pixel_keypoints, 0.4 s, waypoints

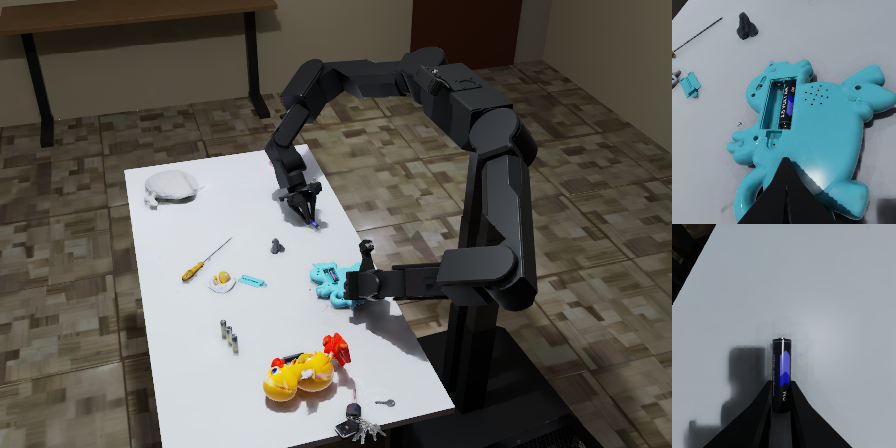R -74 -12 2109, 34 92 18, -75 39 -53, 13. L 27 151 1841, -52 8 85, 85 4 52, 0. Camera 1202, 0 -83 -56

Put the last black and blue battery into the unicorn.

R464429467479490466473494470 L543601506520604506513604507
